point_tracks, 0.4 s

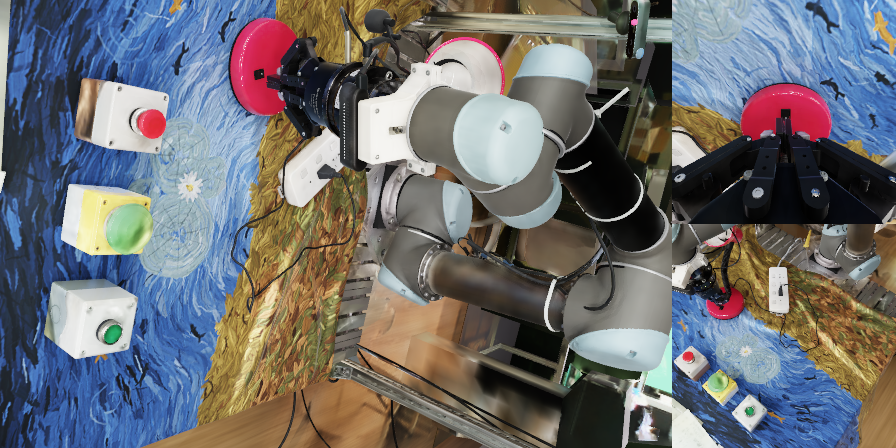R -80 -196 780, -61 -33 72, -5 -89 -45, 0. Camera 623, 79 24 -56
0: (330.8, 96.1, 0.693)
1: (278.7, 88.7, 0.784)
2: (277.3, 73.8, 0.775)

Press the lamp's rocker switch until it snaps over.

0: (333.9, 94.3, 0.700)
1: (282.6, 86.8, 0.791)
2: (281.0, 72.2, 0.782)
